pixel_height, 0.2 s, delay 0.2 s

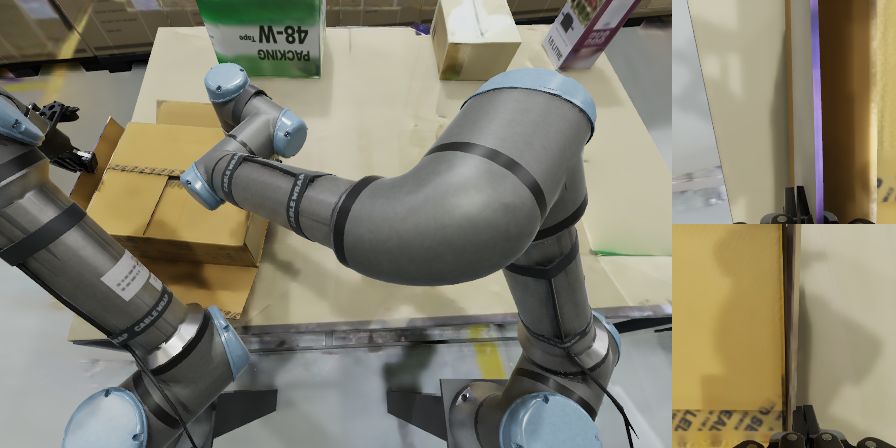R -186 718 472, 0 100 0, 100 0 -10, 4. L -646 760 516, 21 98 -2, 97 -21 -9, 5. Camera 900, 1 90 44, 100 -1 0

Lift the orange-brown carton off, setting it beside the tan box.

R260178194500500500496 L094173152500500500495
